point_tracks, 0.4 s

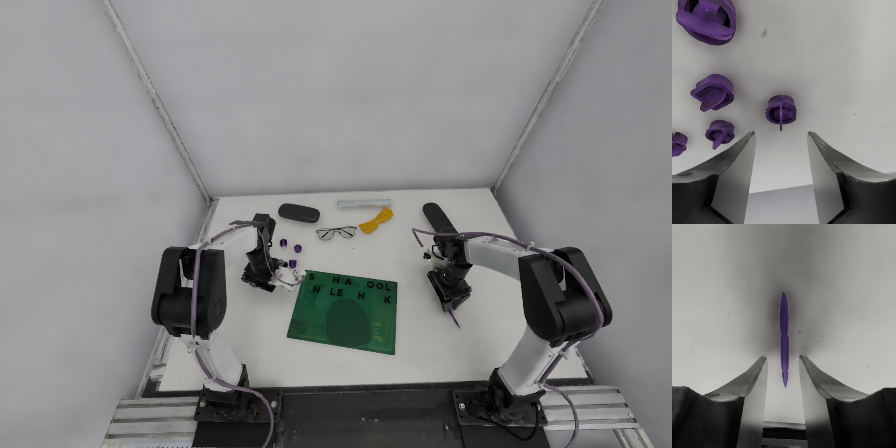R 327 236 845, 3 64 77, 96 -24 17, 27. L -233 169 889, 3 65 76, -37 71 -59, 44. Camera 825, -3 -65 -76
0: (461.0, 285.4, 0.753)
1: (441.3, 307.5, 0.841)
2: (455.7, 302.9, 0.849)
10: (249.8, 257.1, 0.798)
11: (253.9, 288.0, 0.870)
12: (265.1, 270.6, 0.908)

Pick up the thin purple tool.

0: (459.6, 288.8, 0.766)
1: (440.7, 311.0, 0.853)
2: (454.5, 306.5, 0.860)
10: (249.7, 257.0, 0.798)
11: (254.1, 287.7, 0.871)
12: (264.8, 270.9, 0.907)
